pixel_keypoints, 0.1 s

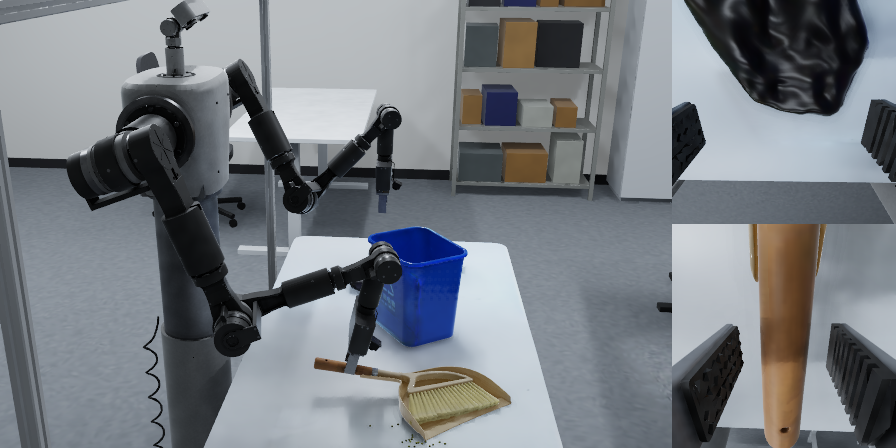R 34 323 1775, -23 91 35, -4 35 -94, 43. L 143 -62 2335, -1 93 36, -10 36 -93, 80. Camera 991, 0 -94 -34

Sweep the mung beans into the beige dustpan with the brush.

R525648503512706500511724505 L548414500
